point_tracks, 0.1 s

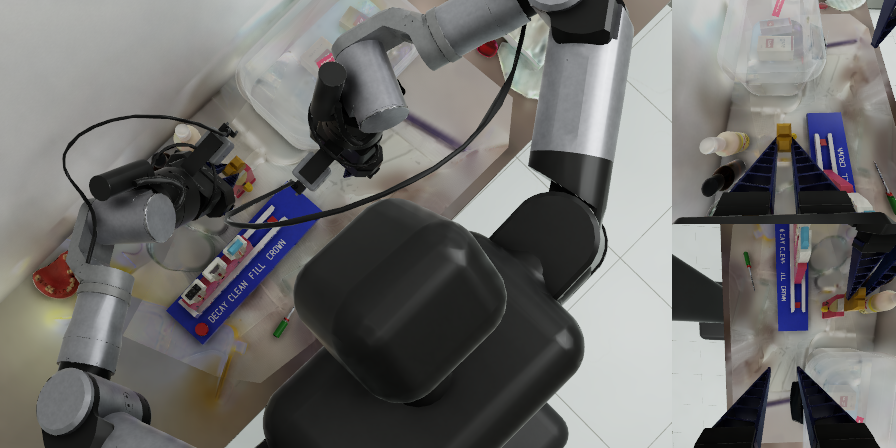R 0 -92 1313, -18 38 91, -74 -66 13, 39. L -173 -86 1365, 43 -32 85, 74 66 -13, 20. Camera 1439, 0 -19 -98
0: (351.0, 128.7, 1.204)
1: (350.2, 177.7, 1.309)
2: (322.3, 153.4, 1.317)
10: (187.7, 192.5, 1.264)
11: (239.1, 179.5, 1.363)
12: (221.4, 163.6, 1.368)

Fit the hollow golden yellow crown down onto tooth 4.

0: (351.0, 129.0, 1.204)
1: (350.1, 177.9, 1.309)
2: (322.3, 153.7, 1.317)
10: (188.8, 193.2, 1.269)
11: (235.7, 176.2, 1.369)
12: (226.9, 168.3, 1.372)
